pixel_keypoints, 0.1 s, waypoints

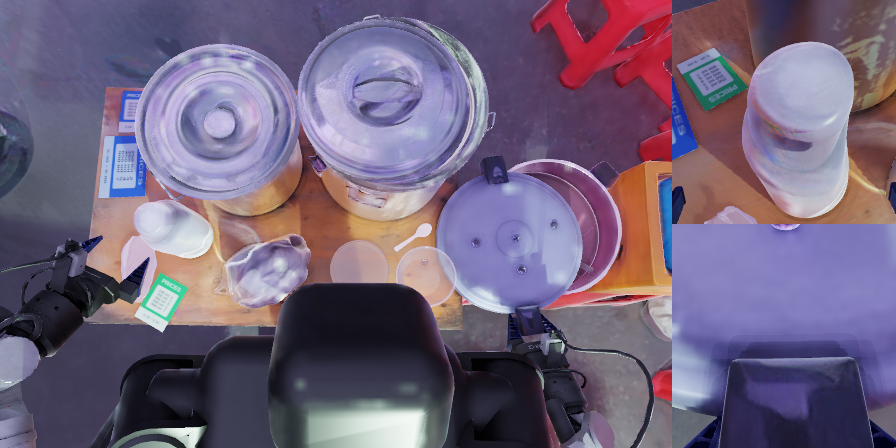R 454 220 1126, -13 -77 62, 99 -15 3, 63. L -416 51 910, 33 -62 71, 91 40 -7, 103. Camera 1151, 0 -18 -98

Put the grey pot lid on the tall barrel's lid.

R704688516665625513701616514
